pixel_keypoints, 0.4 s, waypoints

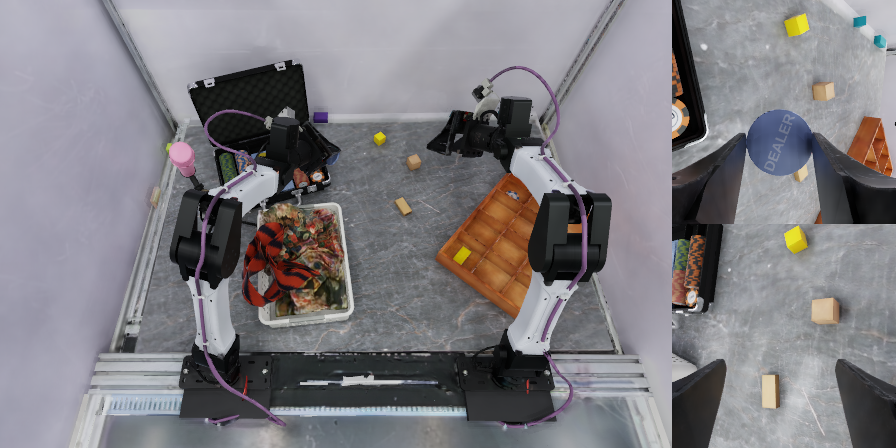R 267 -199 1014, -58 -33 74, 80 -8 59, 81. L -19 -180 1047, 46 -40 80, 66 -46 -60, 48. Camera 960, -2 -49 -87

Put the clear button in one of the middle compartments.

R627415468568408425584379427 L486426441528382397521404410
